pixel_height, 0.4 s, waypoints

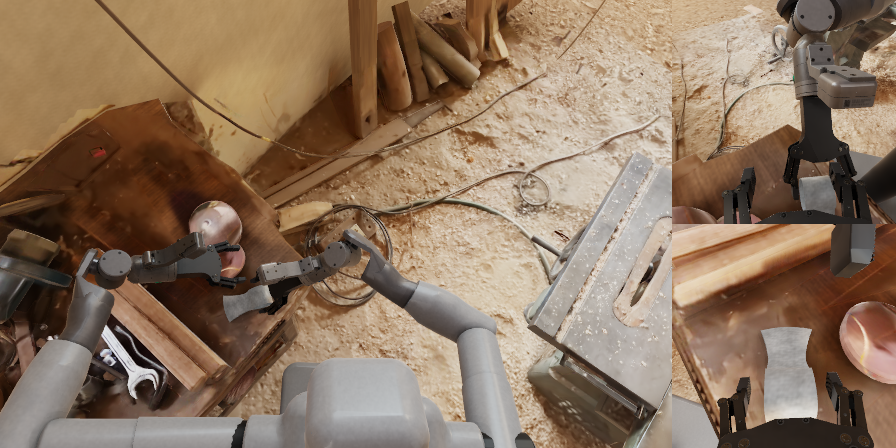R -177 1140 254, -80 55 -23, -32 -7 94, 71. L -210 1016 298, 86 48 19, 25 -6 -97, 71. Camera 1215, 1 93 36, 100 -1 0

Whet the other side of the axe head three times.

R278266109522535507501 L232285158499496525501
